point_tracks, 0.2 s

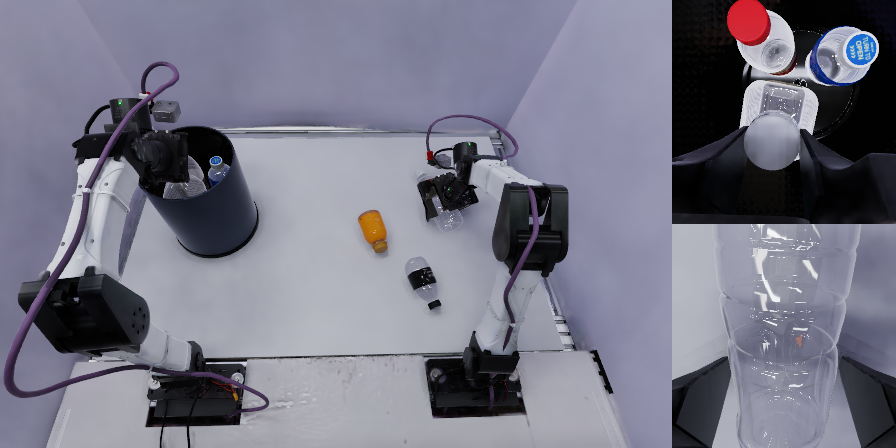R 305 -36 999, -13 22 97, 93 -30 20, 87. L -354 -110 772, -8 -15 99, 100 2 8, 38. Camera 856, 1 -52 -85
0: (462.7, 199.3, 0.883)
1: (425.9, 217.0, 0.989)
2: (458.5, 206.3, 1.010)
10: (151.7, 174.7, 0.654)
11: (189.5, 174.8, 0.775)
12: (162.2, 174.0, 0.770)

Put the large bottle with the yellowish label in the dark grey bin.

0: (462.7, 199.5, 0.882)
1: (426.6, 217.1, 0.988)
2: (458.0, 206.7, 1.008)
10: (151.7, 174.7, 0.654)
11: (180.5, 174.5, 0.773)
12: (171.2, 174.3, 0.771)
